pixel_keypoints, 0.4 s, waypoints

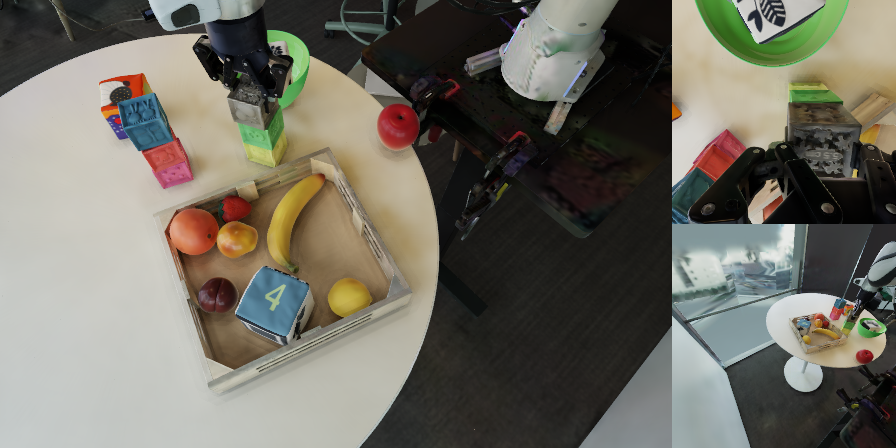R -126 -189 671, 0 46 89, 94 30 -15, 49. Camera 648, 0 -45 -89

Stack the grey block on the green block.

R404213494410310490428318499
